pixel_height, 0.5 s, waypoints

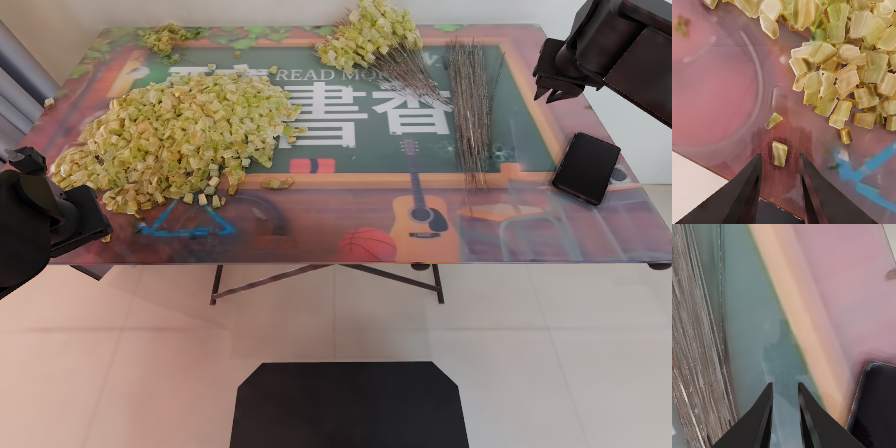R 388 368 488, 13 94 32, 92 0 -38, 19. L -382 413 226, -18 93 33, 87 -1 50, 29. Base. Camera 441, -1 87 50, 100 1 0

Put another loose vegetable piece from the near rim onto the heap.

R545095072500500500501 L101232018500500500501 B500500500
